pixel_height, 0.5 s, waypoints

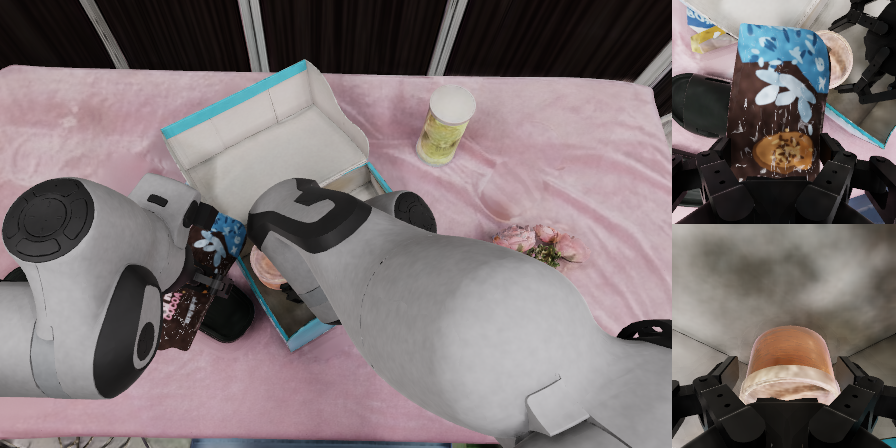R -62 806 258, -49 86 12, -23 1 -97, 85. L -190 669 194, 7 99 15, 93 -1 -36, 72. Camera 850, 1 93 38, 100 -1 0

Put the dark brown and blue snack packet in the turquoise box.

R315244164499500500501 L247257171500500500501
